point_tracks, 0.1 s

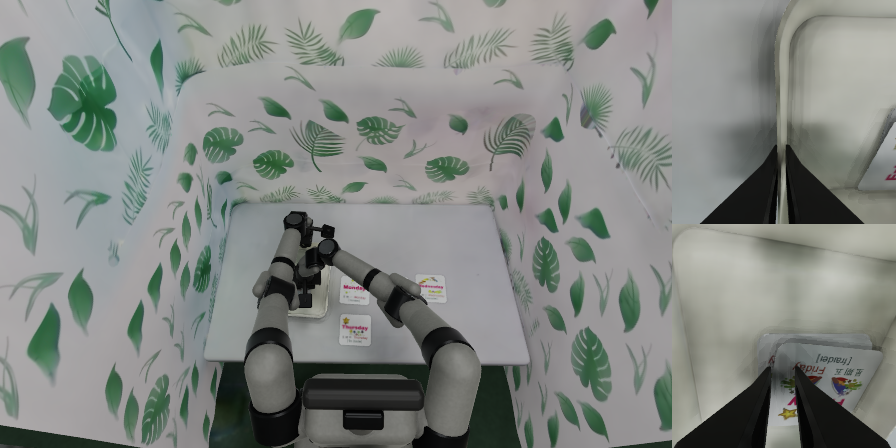R -105 209 1315, -8 56 83, -100 0 -10, 19. L -113 75 1400, 2 59 81, -8 81 -58, 5. Camera 1242, -2 -54 -84
0: (304.9, 270.3, 1.215)
1: (310.3, 286.8, 1.316)
2: (298.4, 287.0, 1.313)
10: (301.2, 225.5, 1.303)
11: (303.8, 248.2, 1.393)
12: (304.7, 242.2, 1.407)

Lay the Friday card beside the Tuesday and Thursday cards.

0: (305.5, 271.1, 1.200)
1: (309.2, 285.5, 1.306)
2: (297.3, 285.5, 1.300)
10: (301.2, 225.5, 1.303)
11: (303.9, 247.6, 1.394)
12: (304.6, 242.8, 1.406)
